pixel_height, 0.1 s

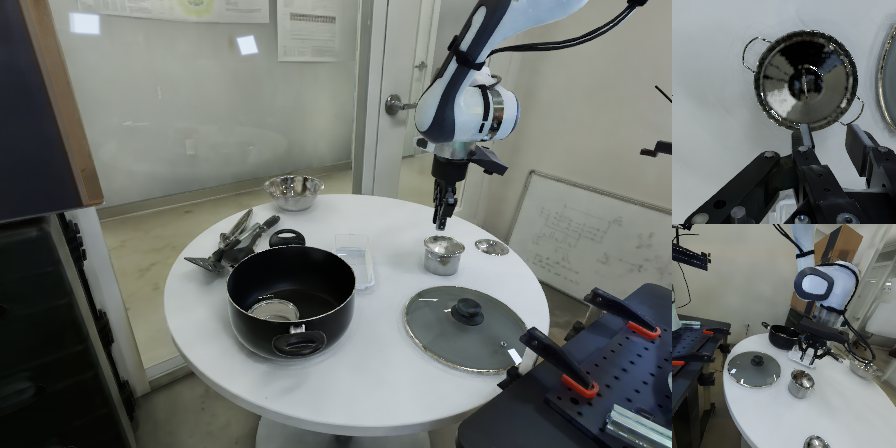R 256 383 773, -1 100 0, -6 0 -100, 30. Camera 515, 1 45 89, 100 -3 0

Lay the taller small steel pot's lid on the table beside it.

R443224126501495498499
